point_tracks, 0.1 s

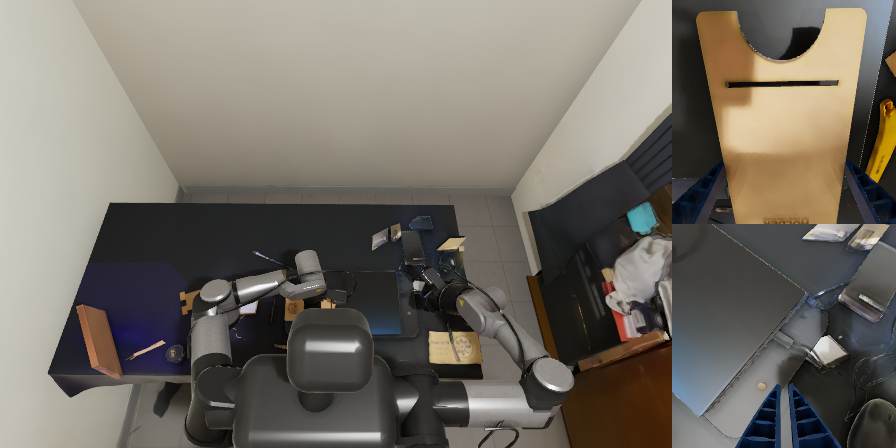R 294 239 1306, -35 9 93, 76 -56 34, 6. L -82 288 1352, 0 52 86, 0 86 -52, 88. Camera 1402, 0 -51 -86
0: (445.8, 298.5, 1.194)
1: (421.2, 297.7, 1.301)
2: (426.5, 292.8, 1.310)
10: (310.5, 294.7, 1.249)
11: (312.0, 322.6, 1.324)
12: (312.8, 292.4, 1.380)

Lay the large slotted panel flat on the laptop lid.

10: (324.6, 291.4, 1.272)
11: (325.1, 313.0, 1.358)
12: (325.4, 294.7, 1.392)
